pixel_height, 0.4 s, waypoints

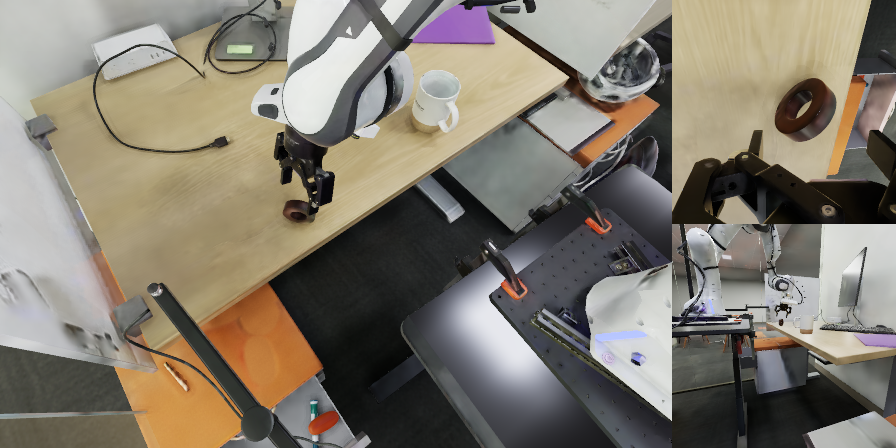R -65 594 353, -17 94 -28, 59 -13 -80, 88. Camera 676, 1 89 45, 100 -1 0

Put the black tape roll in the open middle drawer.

R299203077516558480469
